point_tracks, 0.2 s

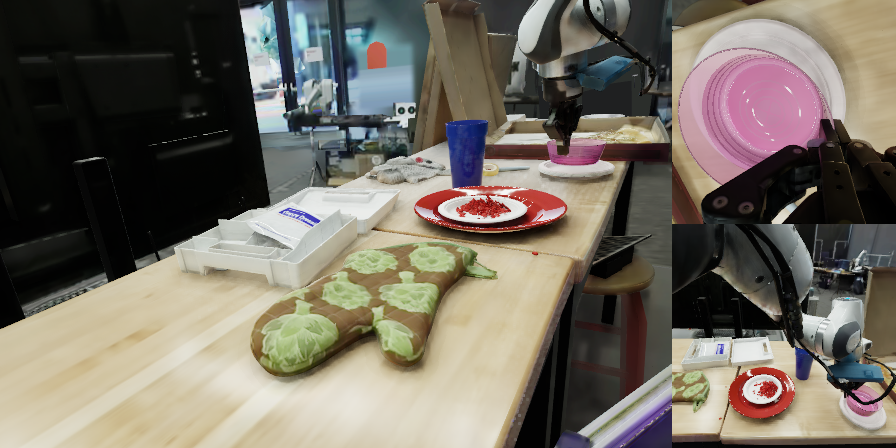R 502 -165 945, 25 87 43, -74 46 -49, 4. Camera 270, -9 -94 -32
0: (562.3, 94.7, 0.893)
1: (566.1, 146.9, 0.951)
2: (561.0, 150.9, 0.939)

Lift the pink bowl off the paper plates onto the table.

0: (560.8, 86.4, 0.848)
1: (565.0, 141.6, 0.905)
2: (560.4, 145.3, 0.896)
